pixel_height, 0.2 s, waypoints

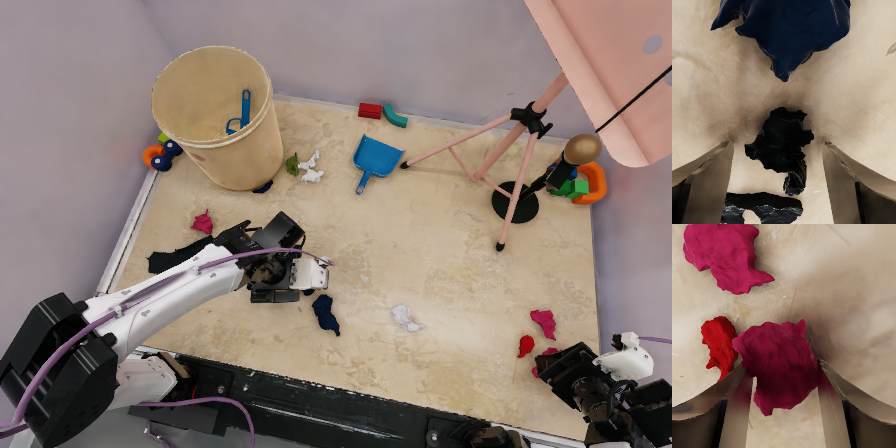R 444 719 -62, 29 82 49, 76 11 -64, 45. L -149 732 121, 16 99 -1, -2 -1 -100, 64. Camera 751, 0 94 33, 100 0 0

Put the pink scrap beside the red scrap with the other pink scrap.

R554367031501502499456 L272279019500500500501
